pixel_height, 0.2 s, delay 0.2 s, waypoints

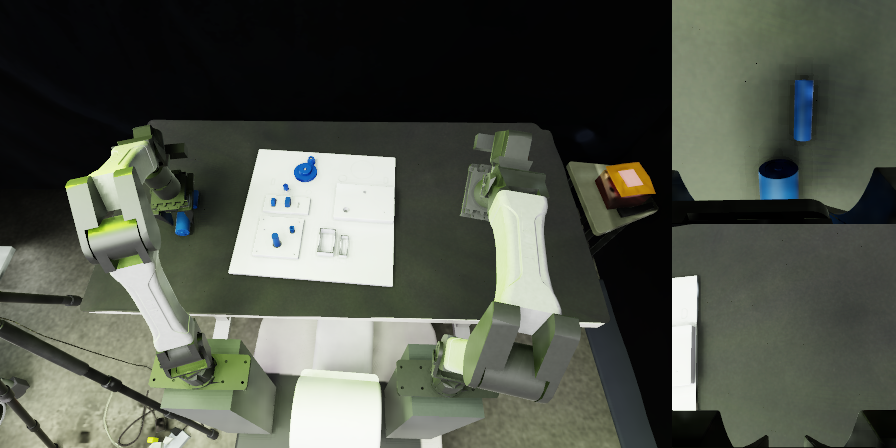R 278 710 453, 11 83 55, 98 0 -21, 29. L -387 845 529, -1 98 18, 99 -1 11, 47. Camera 878, -1 85 52, 100 1 0

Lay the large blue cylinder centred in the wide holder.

R475216168500500500499 L181221032500500501497
